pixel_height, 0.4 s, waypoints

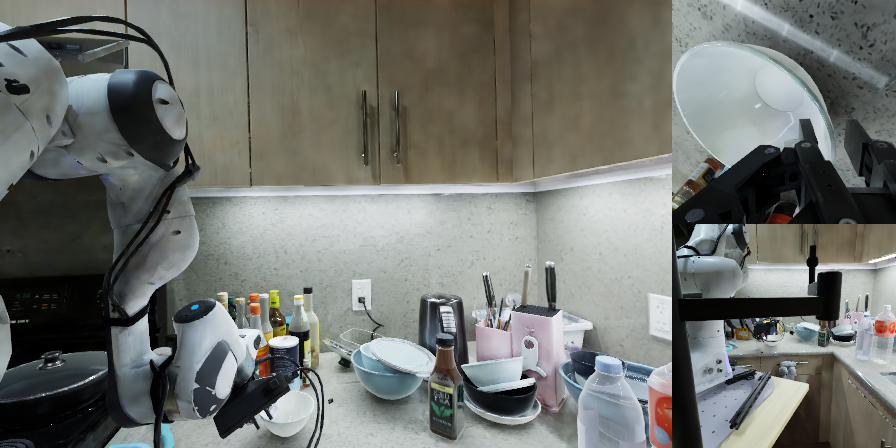R -173 426 720, 20 84 51, -82 43 -38, 26. Camera 477, 0 0 100, 100 2 0

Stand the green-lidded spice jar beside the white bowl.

R253398105495503504499
